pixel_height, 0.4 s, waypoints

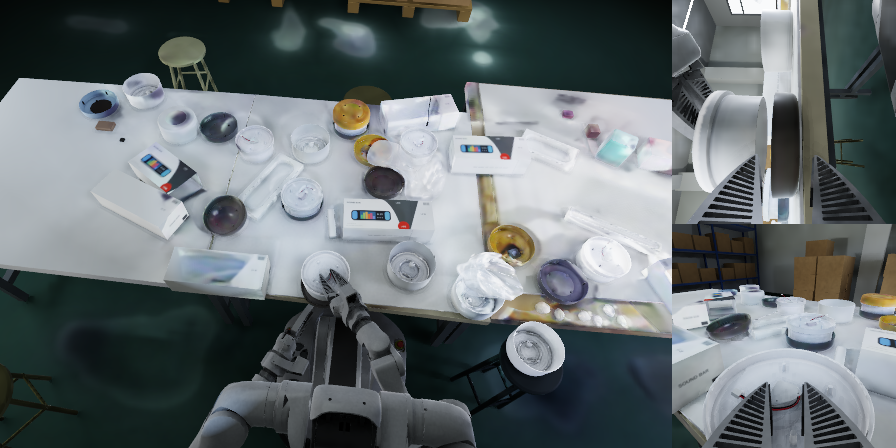R -1 1278 585, -45 34 83, 88 0 47, 33. L -64 1392 496, 50 0 87, 0 100 0, 55. Camera 1411, 2 85 53, 100 -2 0

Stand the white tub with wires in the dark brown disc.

R326276129500500500495 L309312019501500500501
